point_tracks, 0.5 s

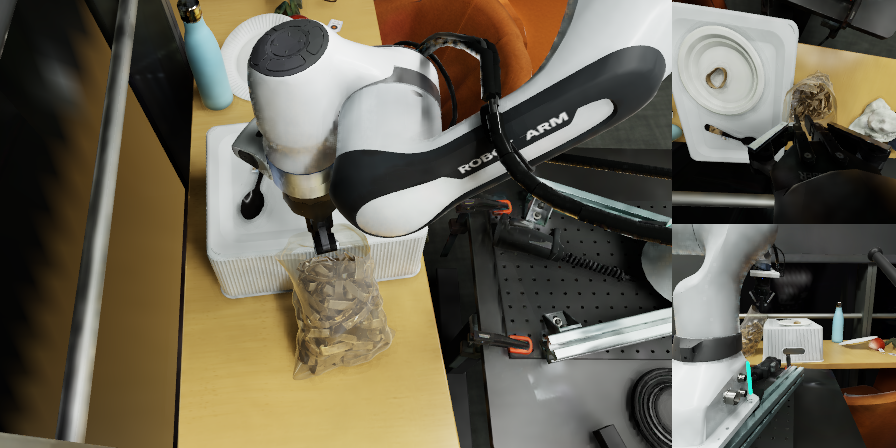R -21 17 715, 5 48 87, 22 85 -48, 16. Camera 879, -1 -46 -89
0: (313.5, 190.8, 0.611)
1: (318.6, 225.4, 0.724)
2: (323.9, 247.0, 0.707)

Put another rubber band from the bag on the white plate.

0: (314.7, 230.3, 0.620)
1: (319.2, 253.9, 0.735)
2: (321.1, 276.7, 0.719)
